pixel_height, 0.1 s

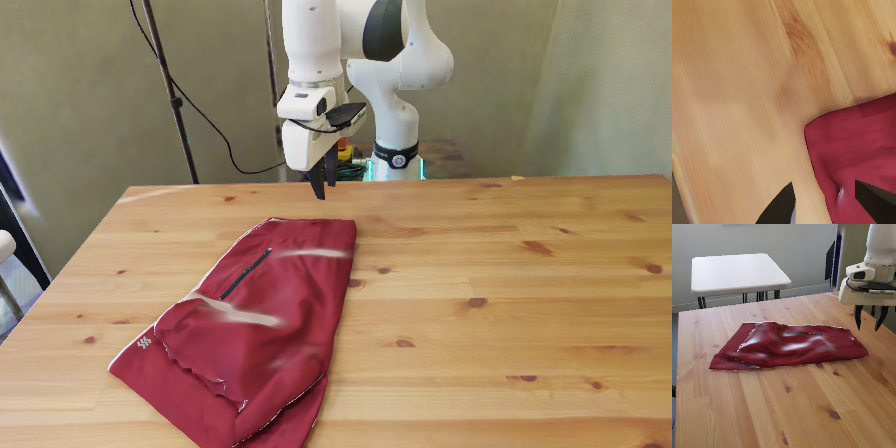R -34 414 715, 4 100 -2, -37 0 -93, 51. Camera 488, -2 57 82, 100 4 0

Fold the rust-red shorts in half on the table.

R314199052502469504499
